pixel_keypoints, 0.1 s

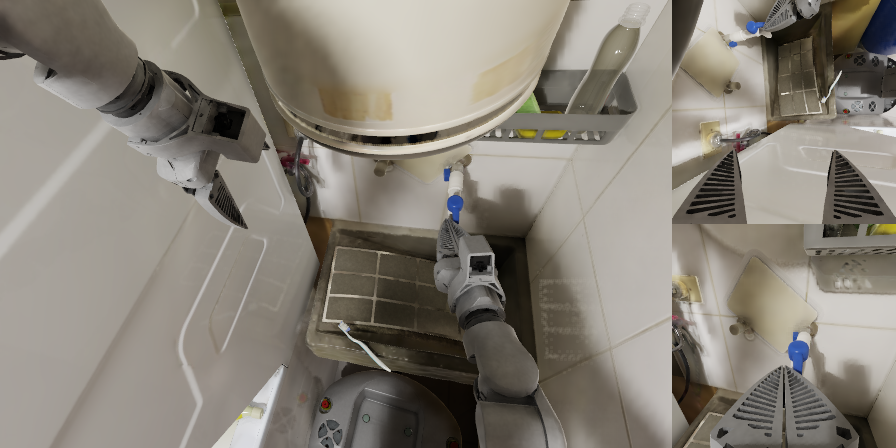R 232 4 720, 4 -59 80, 99 -8 -11, 0. L -131 -61 538, 23 25 94, -22 96 -20, 119. Camera 978, -14 -55 -83

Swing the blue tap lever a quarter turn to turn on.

R640555498618497498628496498 L371390500404504501427383499
